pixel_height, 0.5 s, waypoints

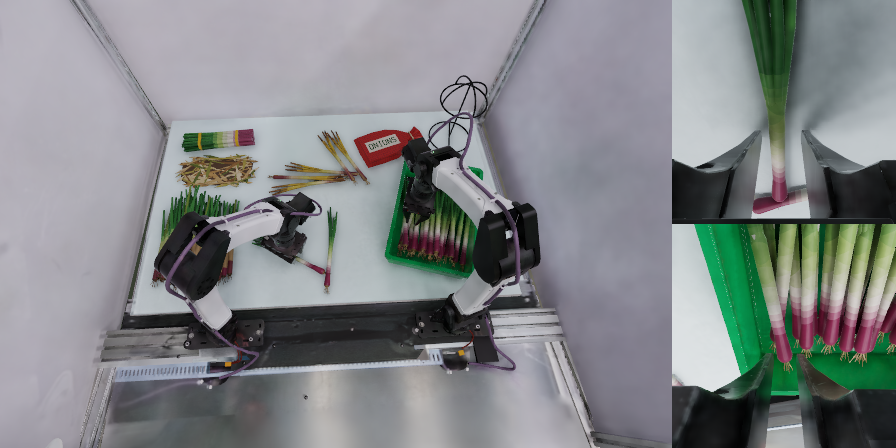R 209 857 455, 4 99 12, 96 0 -27, 19. L -130 945 381, -15 98 9, 48 -1 88, 34. Camera 963, -1 89 45, 100 1 0

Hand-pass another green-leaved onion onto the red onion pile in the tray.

R413219104500500500499 L293256015499501501499
